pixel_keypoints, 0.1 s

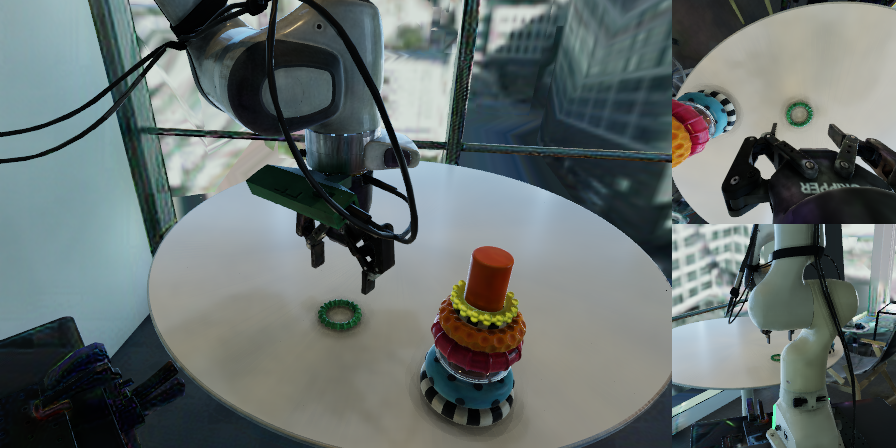R 8 76 590, 0 88 47, -75 -32 59, 88. Camera 417, 0 -88 -47

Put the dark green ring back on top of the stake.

R506480520535618516476570519
